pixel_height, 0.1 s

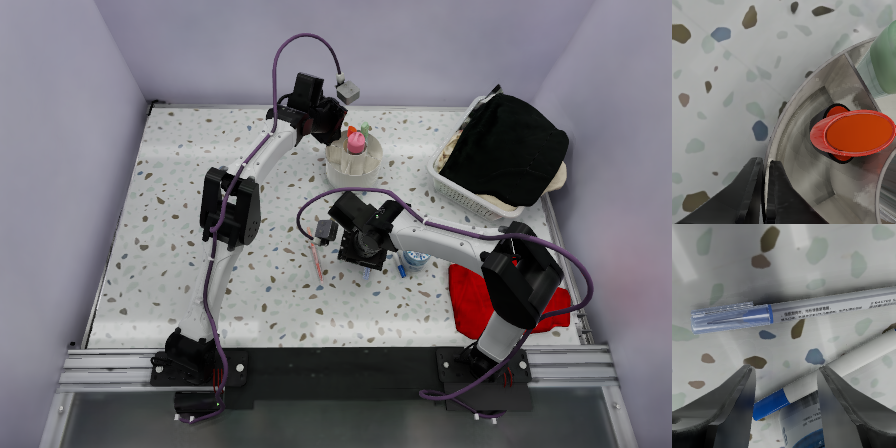R 108 890 393, -11 97 24, 21 -21 95, 33. L 26 850 723, 60 61 52, 65 0 -76, 4. Camera 945, 2 88 47, 100 -3 0

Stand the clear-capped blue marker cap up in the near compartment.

R370251081511444489501 L336134095500500500496
